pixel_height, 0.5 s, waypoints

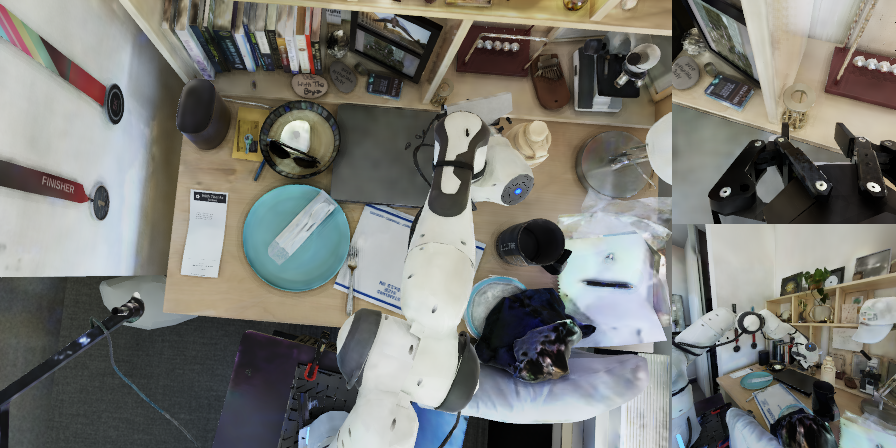R 281 1177 390, -15 69 71, 98 0 21, 57. Camera 1285, 0 100 9, 100 0 0

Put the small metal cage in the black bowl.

R450098075508500501499
